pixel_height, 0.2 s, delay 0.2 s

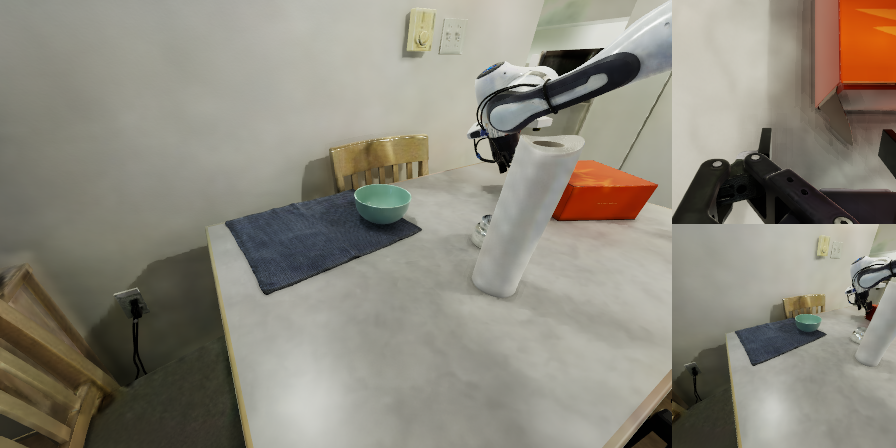R 561 318 822, 47 88 6, 1 6 -100, 80. Camera 373, -1 51 86, 100 2 0

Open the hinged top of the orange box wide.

R511179046504501500496
